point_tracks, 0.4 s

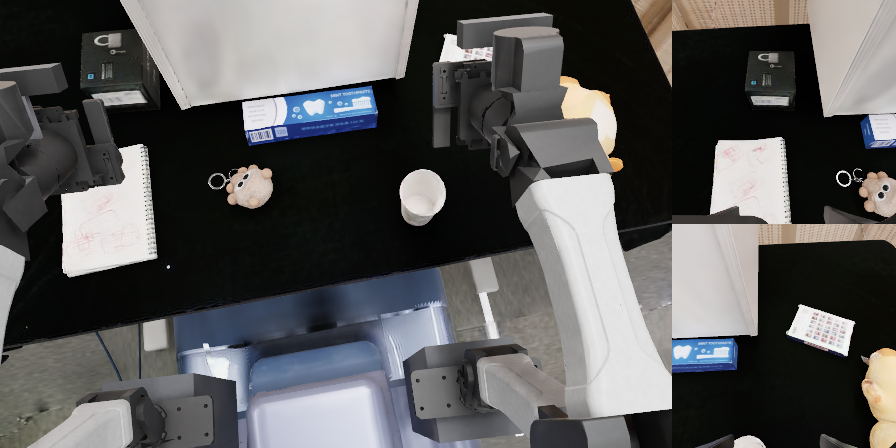R 177 -135 692, -5 -46 89, 100 -10 1, 74. L -324 -80 686, -8 -45 89, 99 -12 4, 73. Camera 830, -2 -32 -95
0: (499.1, 153.5, 0.585)
1: (434.1, 125.9, 0.691)
2: (504.5, 119.2, 0.692)
10: (53.5, 201.4, 0.580)
11: (125.1, 159.5, 0.688)
12: (53.8, 167.4, 0.684)

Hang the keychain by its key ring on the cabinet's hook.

10: (77.0, 191.7, 0.589)
11: (137.9, 151.9, 0.700)
12: (71.2, 173.1, 0.698)
